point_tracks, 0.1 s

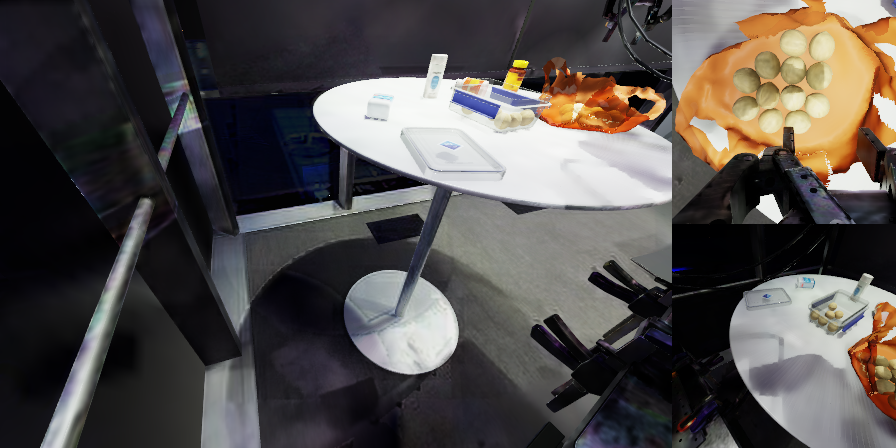R 665 -432 624, -6 77 64, -87 -35 34, 50. Camera 226, 4 -77 -64
0: (664.9, -32.4, 0.548)
1: (640.4, 40.3, 0.612)
2: (603.4, 36.9, 0.636)

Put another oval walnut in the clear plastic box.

0: (668.2, -29.4, 0.551)
1: (644.5, 42.3, 0.616)
2: (607.4, 39.5, 0.640)
